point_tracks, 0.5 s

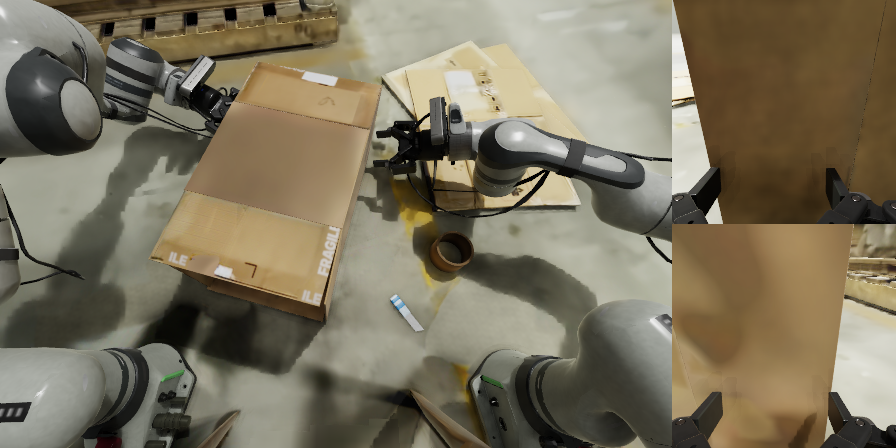R 99 -193 746, -96 -1 29, 13 -91 40, 88. L -216 -261 779, 89 44 12, -37 85 -39, 88. Camera 709, 1 -41 -91
0: (423.5, 145.6, 0.712)
1: (373.0, 166.3, 0.725)
2: (376.3, 132.5, 0.768)
10: (213.4, 104.8, 0.765)
11: (245.6, 141.4, 0.758)
12: (264.7, 112.6, 0.800)

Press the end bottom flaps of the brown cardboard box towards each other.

0: (382.4, 133.0, 0.736)
1: (337.5, 159.3, 0.741)
2: (336.0, 126.5, 0.785)
10: (254.4, 107.1, 0.775)
11: (279.7, 147.0, 0.760)
12: (302.9, 120.1, 0.798)
